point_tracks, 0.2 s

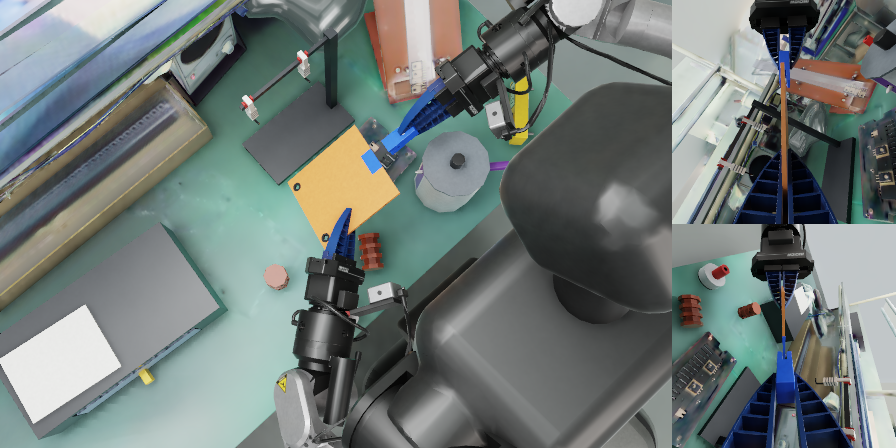R 110 -147 976, -76 59 28, -49 -24 -84, 16. L 17 -11 993, 19 -97 16, 50 24 83, 4. Camera 1202, 0 -19 -98
0: (470.7, 77.6, 0.942)
1: (411.8, 132.7, 0.991)
2: (402.5, 124.2, 0.961)
10: (332.2, 292.3, 0.973)
11: (350.2, 218.8, 1.003)
12: (343.0, 215.2, 0.983)

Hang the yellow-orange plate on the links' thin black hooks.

0: (470.7, 77.7, 0.942)
1: (409.8, 130.9, 0.984)
2: (404.6, 126.2, 0.967)
10: (333.3, 291.7, 0.973)
11: (351.1, 218.0, 1.001)
12: (344.9, 214.8, 0.984)
